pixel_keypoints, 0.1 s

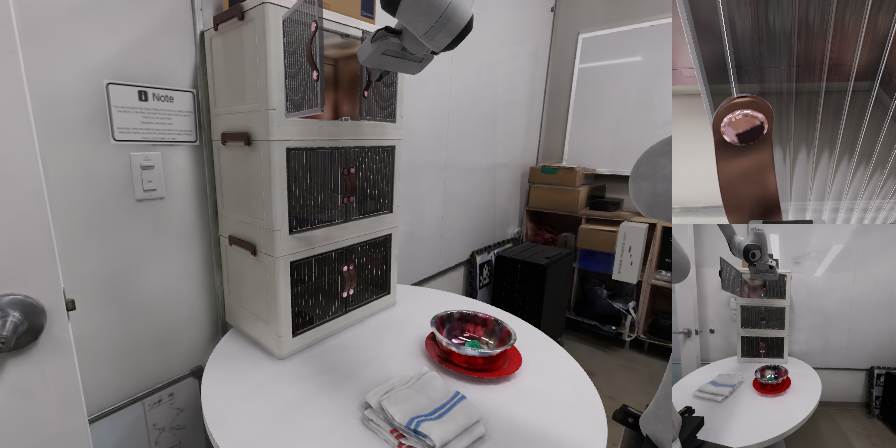R 100 -353 874, -54 43 72, 74 -15 65, 0. Camera 532, -1 -97 -23

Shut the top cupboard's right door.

R570223510533282508539284508
